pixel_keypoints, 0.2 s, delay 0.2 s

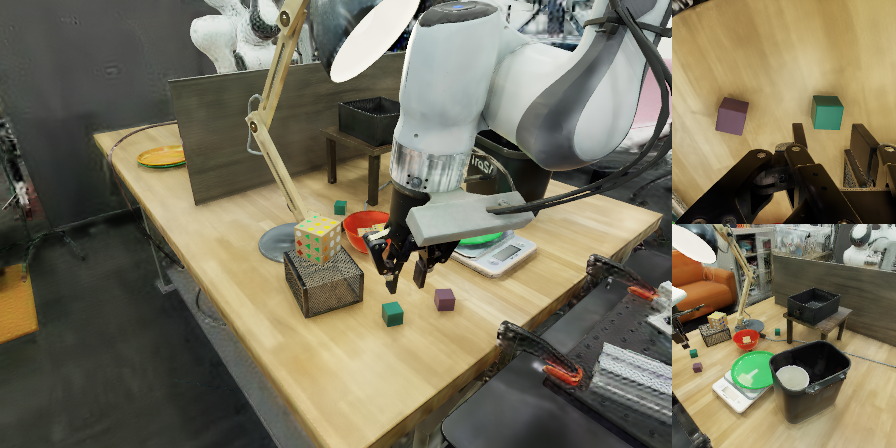R 100 81 569, -4 82 57, -95 14 -27, 38. Camera 434, -2 -87 -49

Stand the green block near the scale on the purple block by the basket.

R570494515580589514541601516
